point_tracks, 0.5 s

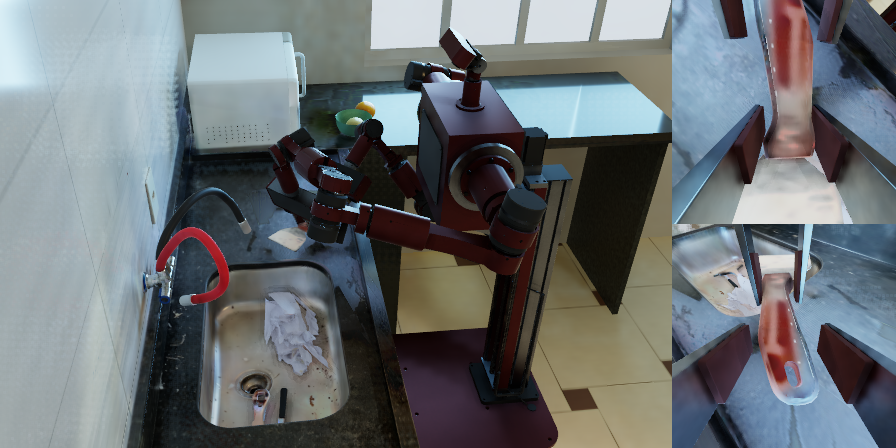R -41 -35 2010, -52 84 -14, -75 -37 55, 53. L -82 3 1968, 22 60 77, 78 36 -51, 35. Camera 1351, 0 -83 -56
0: (343.5, 176.7, 2.027)
1: (331.1, 216.3, 1.990)
2: (312.3, 207.1, 2.030)
10: (295.2, 198.0, 1.876)
11: (314.2, 228.5, 1.954)
12: (299.2, 221.3, 1.982)

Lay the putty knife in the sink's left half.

0: (352.8, 163.3, 2.074)
1: (340.7, 201.8, 2.038)
2: (322.3, 193.0, 2.077)
10: (296.0, 220.8, 1.792)
11: (309.1, 248.0, 1.884)
12: (302.7, 245.9, 1.892)
